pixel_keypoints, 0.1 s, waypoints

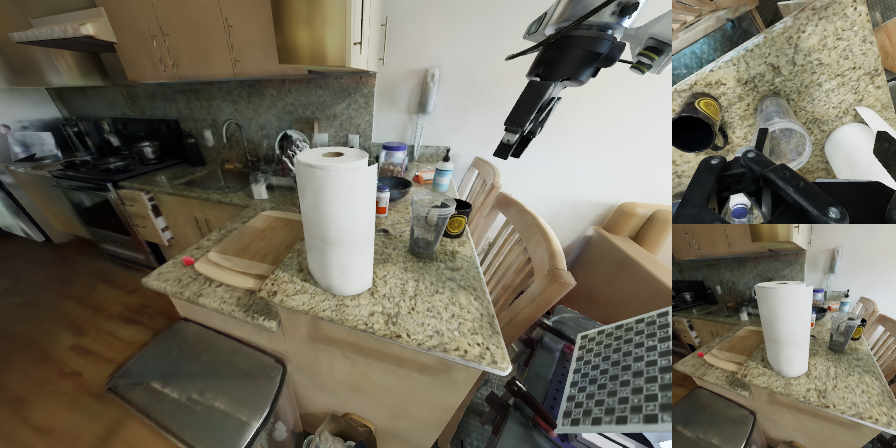R 298 -115 380, -19 83 52, -75 22 -62, 86. Camera 384, -2 -85 -52

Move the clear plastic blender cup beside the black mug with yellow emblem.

R707291540669404525654408543
